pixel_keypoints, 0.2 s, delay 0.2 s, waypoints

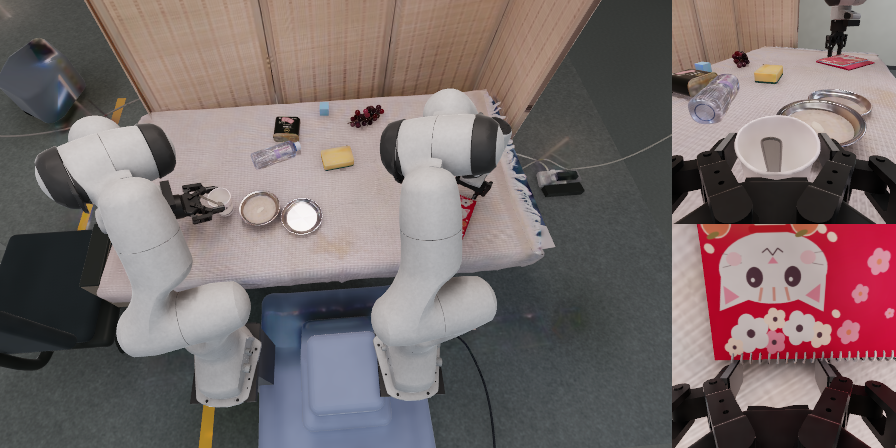R 437 -110 1295, 1 46 89, -88 -43 23, 64. L -379 -80 1209, 88 -23 42, 41 81 -42, 68. Camera 1116, 0 -46 -89

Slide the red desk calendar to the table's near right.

R636422499636459500616446498 L343474500386477502379448499
